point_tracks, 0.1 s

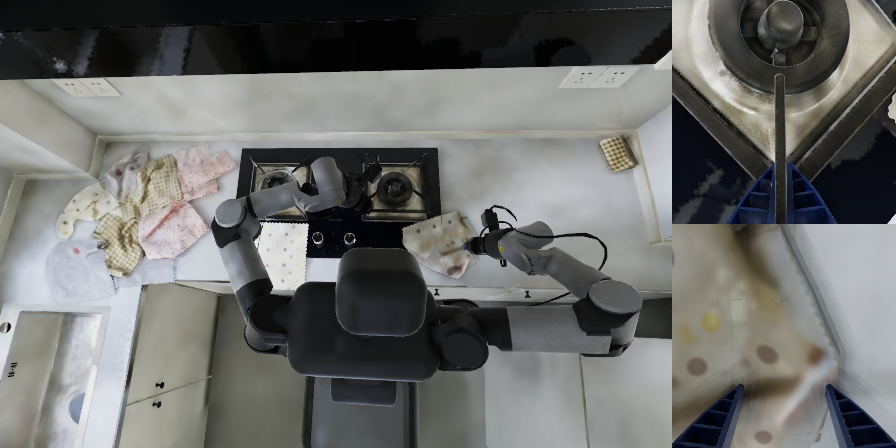R 465 81 1171, -7 9 99, 100 3 6, 55. L 106 -68 1155, 46 14 87, 66 60 -45, 5. Camera 1196, -7 -28 -96
0: (491.1, 247.0, 1.052)
1: (462.3, 247.5, 1.169)
2: (483.7, 248.0, 1.174)
10: (352.7, 196.1, 1.050)
11: (370.4, 205.9, 1.150)
12: (365.1, 201.5, 1.161)

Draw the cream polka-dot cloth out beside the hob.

0: (490.7, 247.2, 1.054)
1: (468.1, 247.9, 1.172)
2: (478.3, 248.1, 1.174)
10: (352.6, 196.0, 1.050)
11: (369.9, 205.3, 1.151)
12: (365.7, 201.9, 1.160)
